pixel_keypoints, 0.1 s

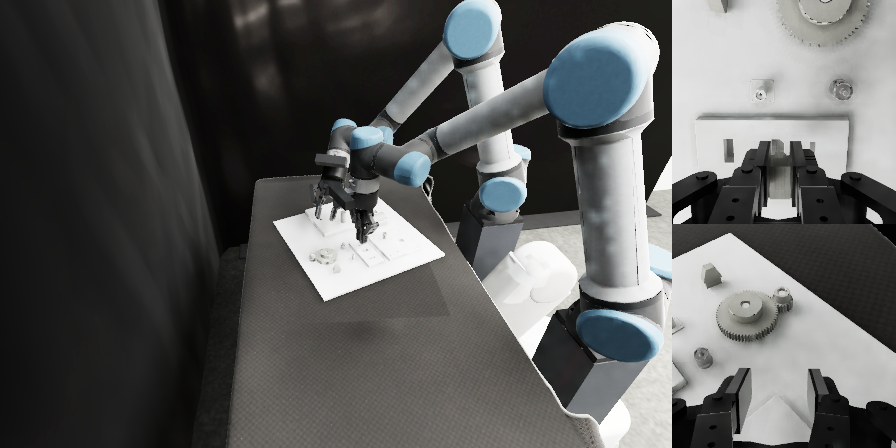R -31 -30 1123, -20 95 -23, -96 -15 23, 34. L 72 32 1043, 0 82 58, -45 -51 73, 11. Camera 696, -1 -82 -57

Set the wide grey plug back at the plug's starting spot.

R498430500499487499480483501 L519456507517509502521514511
